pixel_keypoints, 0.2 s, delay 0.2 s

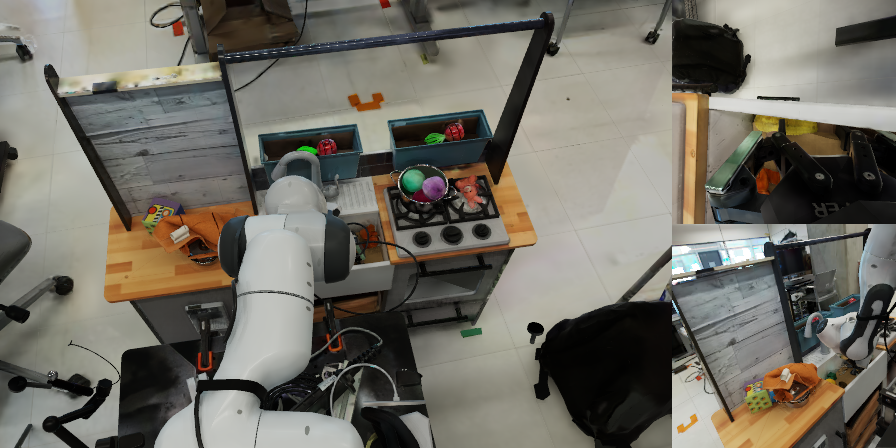R 48 129 1519, 56 61 57, -83 45 33, 60. Camera 1271, 0 -54 -84

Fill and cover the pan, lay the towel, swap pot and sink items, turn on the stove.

R504532503541560502515579504
